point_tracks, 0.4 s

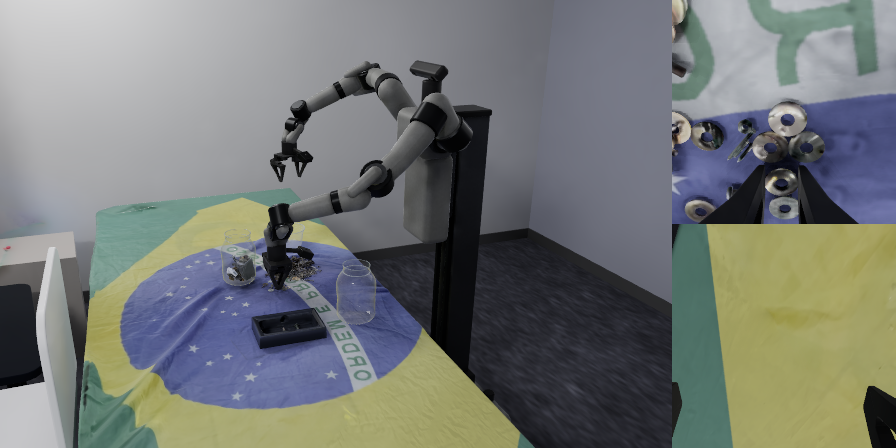R -172 -178 2330, 0 94 35, -71 25 -66, 89. L -173 182 1857, 0 93 37, 37 34 -86, 15. Camera 822, 0 -94 -34
0: (289.2, 145.2, 2.288)
1: (300.9, 173.7, 2.366)
2: (278.9, 179.6, 2.294)
10: (276.5, 248.1, 1.813)
11: (279.7, 287.4, 1.842)
12: (276.3, 282.4, 1.873)

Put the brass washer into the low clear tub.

0: (289.2, 145.3, 2.288)
1: (301.0, 173.8, 2.366)
2: (279.0, 179.6, 2.294)
10: (276.5, 231.7, 1.822)
11: (279.3, 270.8, 1.853)
12: (275.3, 266.7, 1.879)
